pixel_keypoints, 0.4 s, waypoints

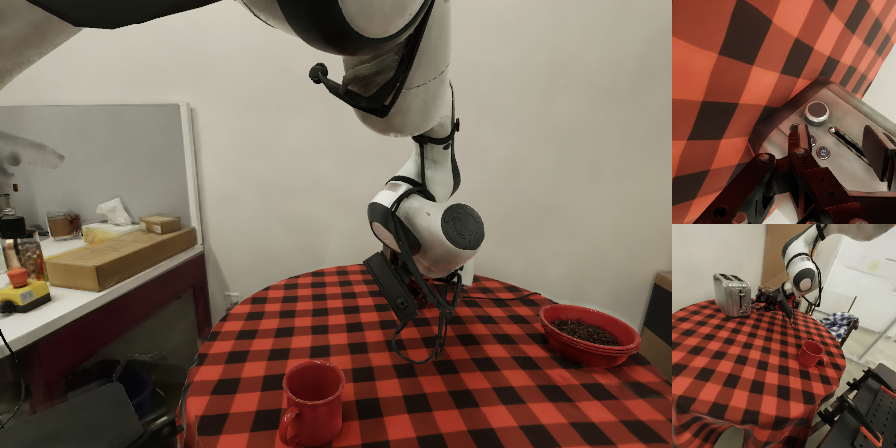R 154 137 784, -9 40 91, -49 -81 31, 43. Camera 424, 0 -97 -25

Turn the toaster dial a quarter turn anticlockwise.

R571583591564614582553585577
